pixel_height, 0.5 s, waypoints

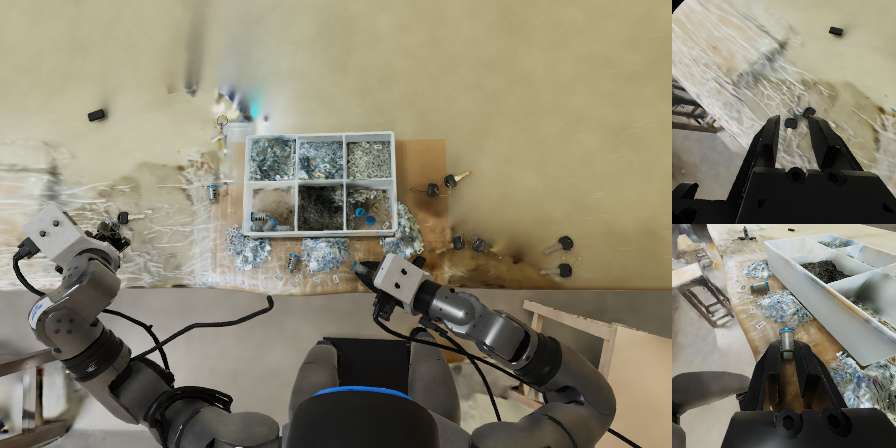R -1 693 77, -79 46 40, 45 0 89, 13. L -405 639 129, -45 71 54, 77 0 64, 30. Camera 701, -6 97 21, 100 6 0

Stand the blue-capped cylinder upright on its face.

R374268044500500500487 L096234061499500500499
